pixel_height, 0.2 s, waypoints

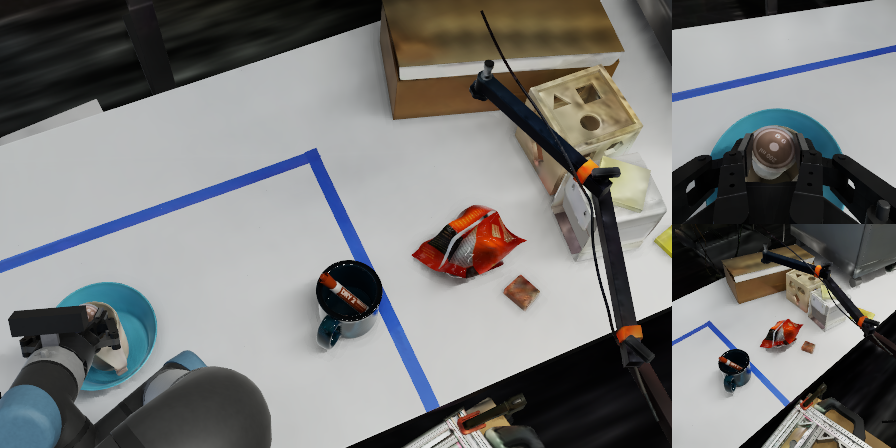R -368 1092 428, -6 69 72, 100 0 9, 37. Camera 1235, 0 88 47, 100 0 0

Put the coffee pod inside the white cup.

R087324126499501500463
